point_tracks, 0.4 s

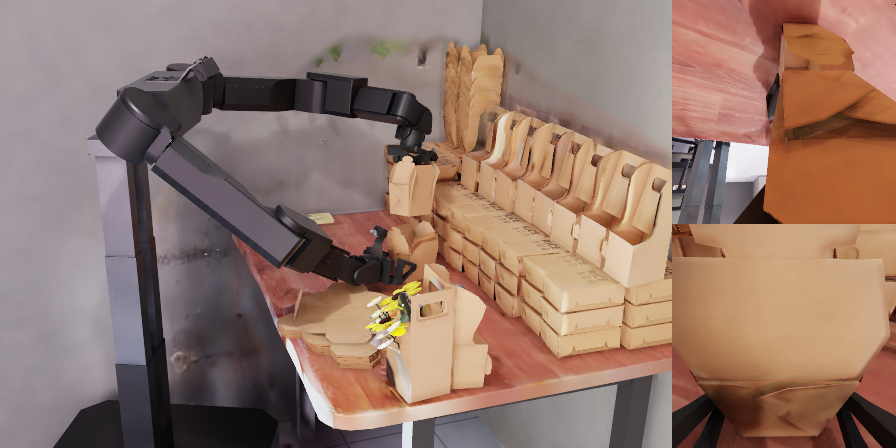R 168 99 2018, 77 -9 63, 63 25 -74, 79. L 172 -108 2034, -22 97 -4, 68 12 -72, 2. Camera 835, 0 -94 -34
0: (366.7, 268.7, 1.943)
1: (388.6, 257.1, 2.055)
2: (415.3, 268.4, 1.981)
10: (412.5, 137.2, 2.039)
11: (405.7, 182.6, 2.026)
12: (399.5, 181.9, 2.041)

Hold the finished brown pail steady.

0: (366.9, 267.8, 1.941)
1: (388.9, 256.6, 2.052)
2: (414.3, 267.4, 1.984)
10: (408.0, 144.8, 1.999)
11: (403.9, 192.0, 2.002)
12: (398.4, 191.0, 2.018)
